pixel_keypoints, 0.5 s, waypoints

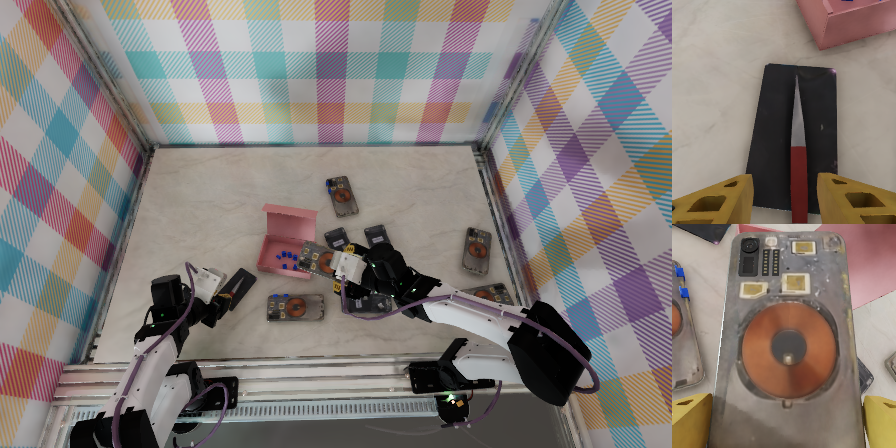R 17 110 919, -67 -13 74, 32 -94 13, 72. L -301 184 949, 28 -17 94, 90 39 -20, 31. Camera 965, 2 -52 -86

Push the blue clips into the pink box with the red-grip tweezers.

R563566517525560531544529533 L349637480392619478373602483
